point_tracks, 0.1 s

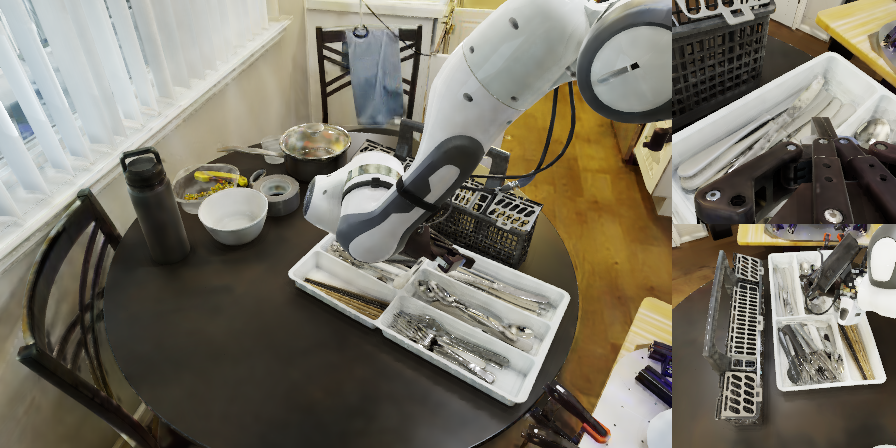R 254 74 888, 87 35 34, 16 46 -87, 0. Camera 742, -1 -76 -64
0: (416.8, 241.4, 0.847)
1: (464.9, 259.2, 0.897)
2: (469.2, 264.8, 0.879)

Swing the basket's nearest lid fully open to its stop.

0: (448.3, 230.6, 0.862)
1: (482.9, 244.6, 0.937)
2: (490.2, 248.5, 0.921)
